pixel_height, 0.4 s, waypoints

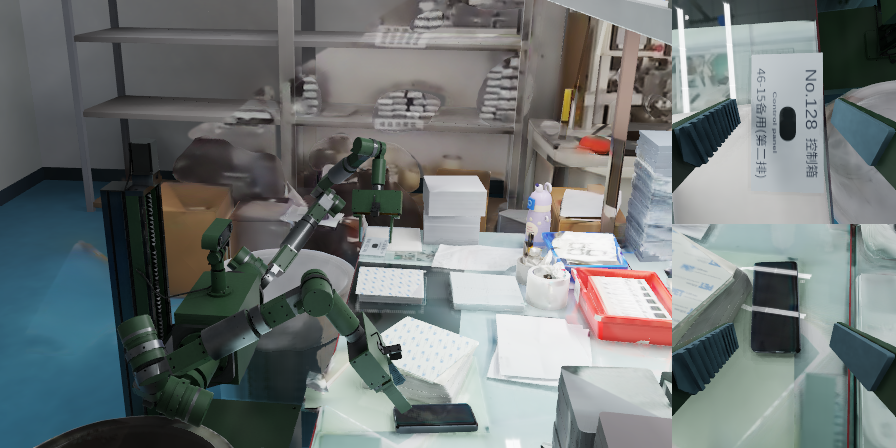R 123 793 1232, 57 82 3, 4 0 -100, 86. L 124 839 2168, -5 91 -42, -98 3 19, 86. Base. Camera 873, 0 34 94, 100 0 0

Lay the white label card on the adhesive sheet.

R400391080500500500501 L374240029500500500500 B500500500
